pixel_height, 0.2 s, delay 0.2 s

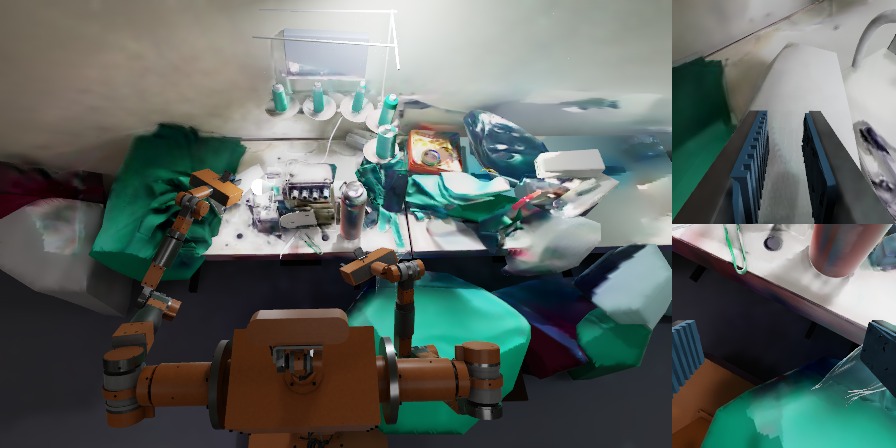R 87 1202 545, -28 82 50, 87 0 49, 87. L -352 1194 863, 35 62 70, 85 11 -52, 17. Camera 1336, 1 87 50, 100 -2 0

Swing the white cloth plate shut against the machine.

R356261134500500500501 L221170135476486514486
